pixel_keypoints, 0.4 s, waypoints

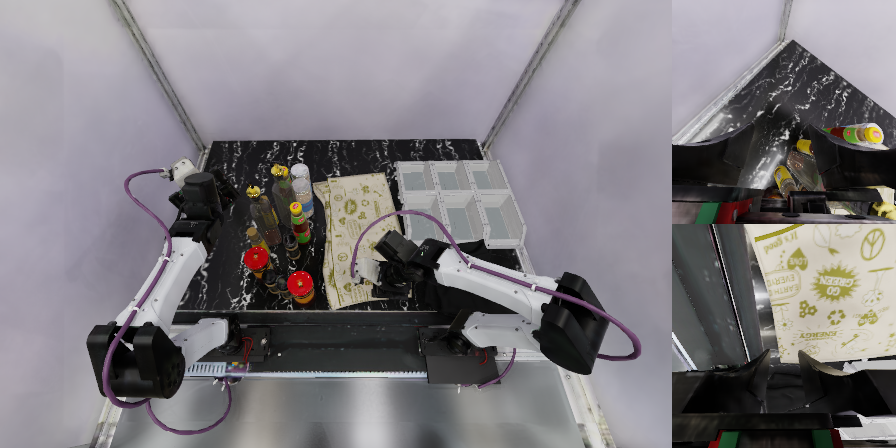R 152 181 805, -32 46 83, 2 -87 49, 46. L -339 -77 797, -41 -48 77, 81 -58 7, 86. Camera 854, -1 -51 -86

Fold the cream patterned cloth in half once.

R571580511552618507548589503 L383489500
